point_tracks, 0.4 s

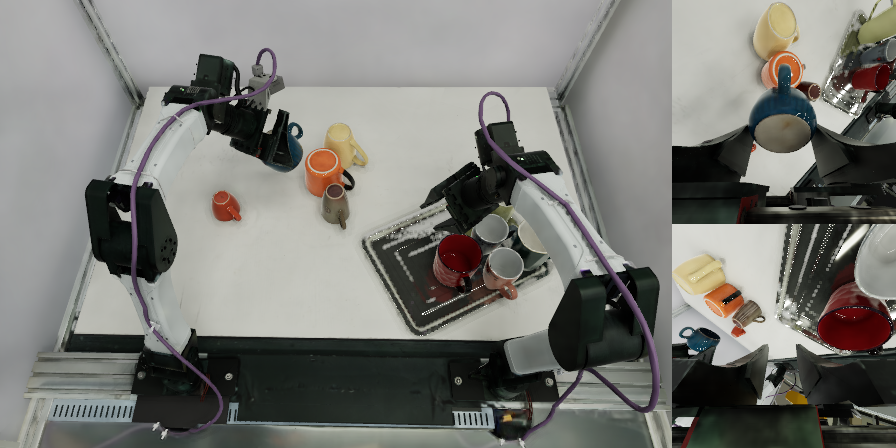R 194 -21 912, -30 16 94, 54 84 3, 46. L -126 -146 970, 63 10 77, 71 34 -62, 86. Camera 940, -2 -49 -87
0: (470.0, 200.7, 0.799)
1: (425.9, 199.0, 0.910)
2: (444.1, 227.4, 0.913)
10: (228.6, 140.0, 0.878)
11: (291.6, 160.2, 0.937)
12: (259.9, 147.9, 1.003)

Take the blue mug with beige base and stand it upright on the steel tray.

0: (473.5, 201.0, 0.805)
1: (416.7, 190.3, 0.895)
2: (432.9, 216.8, 0.917)
10: (244.4, 149.3, 0.855)
11: (309.3, 153.3, 0.898)
12: (292.8, 149.2, 0.948)
